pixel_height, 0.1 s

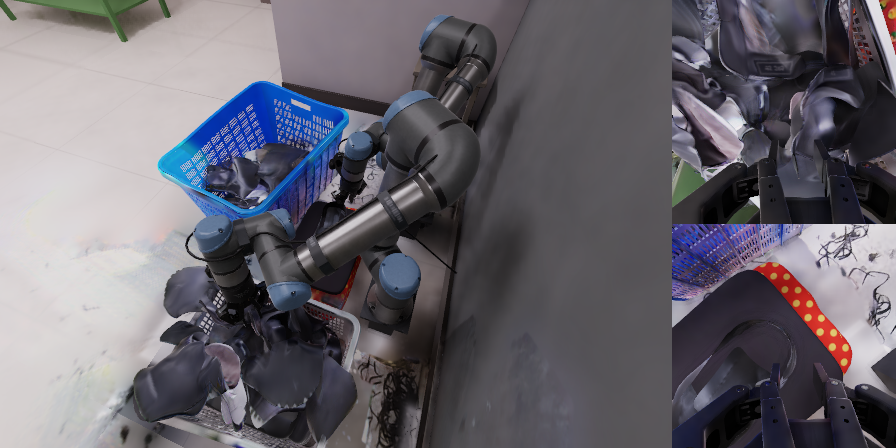R 39 848 721, -9 99 14, 86 1 50, 34. L -223 779 257, 7 96 -25, 77 11 63, 36. Camera 1158, 0 81 59, 100 0 0

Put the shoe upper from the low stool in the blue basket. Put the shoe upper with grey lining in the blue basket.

R346202308500500500501 L252318380500500500501
